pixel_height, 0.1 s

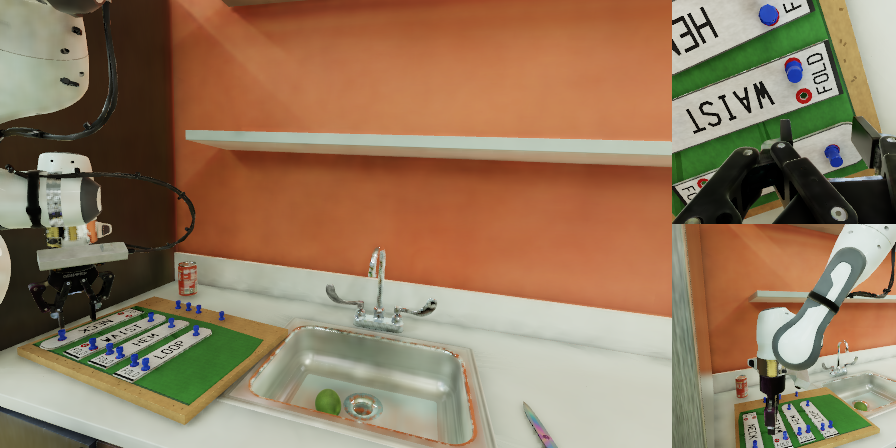R -536 337 660, -1 100 3, -67 1 -74, 46. Camera 532, 1 16 99, 100 -5 0

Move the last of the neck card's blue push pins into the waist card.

R066318190497503498500
